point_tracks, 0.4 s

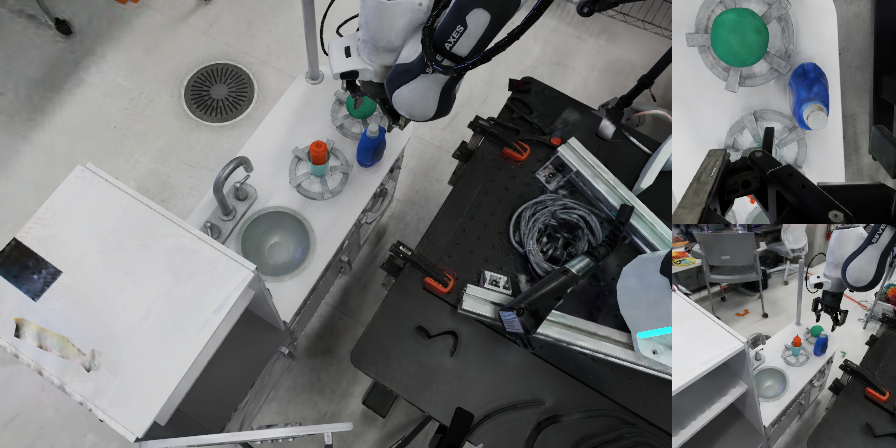R 74 -207 1053, 0 35 94, 78 59 -21, 76. Camera 1081, 0 -35 -94
0: (379.3, 79.1, 0.941)
1: (354.8, 102.7, 1.063)
2: (394.4, 129.9, 1.043)

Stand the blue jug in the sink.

0: (376.7, 101.6, 1.005)
1: (354.6, 120.9, 1.128)
2: (390.5, 148.1, 1.107)
